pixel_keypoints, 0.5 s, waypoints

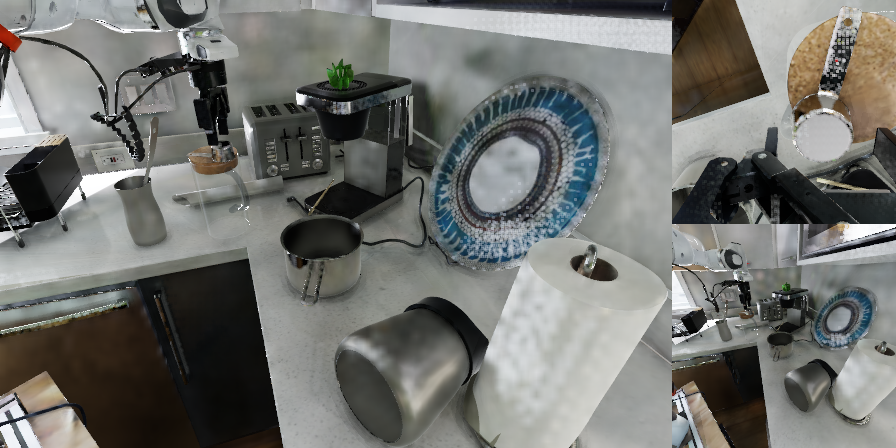R -264 -194 866, 2 86 50, 4 -50 86, 72. Camera 536, -2 -85 -52

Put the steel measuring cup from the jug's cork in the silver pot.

R376310514380400519392380511
